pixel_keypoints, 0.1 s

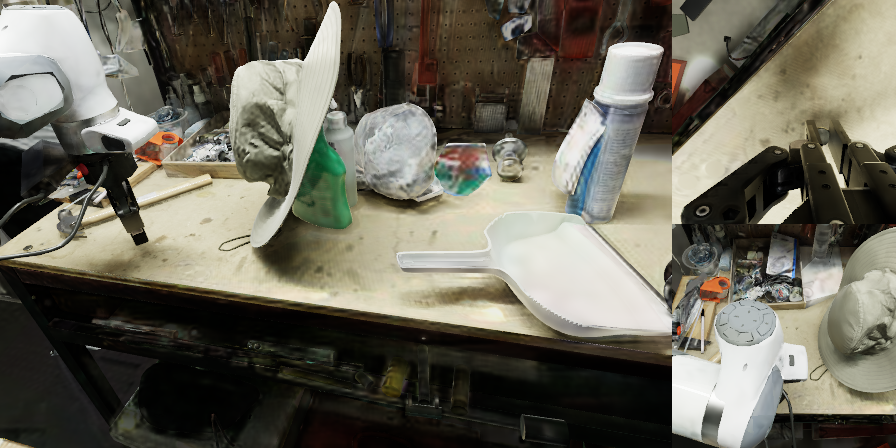R -327 18 717, 8 81 59, -51 -47 72, 14. Camera 430, -9 -82 -57

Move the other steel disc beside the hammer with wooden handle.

R248407481280509488278502473
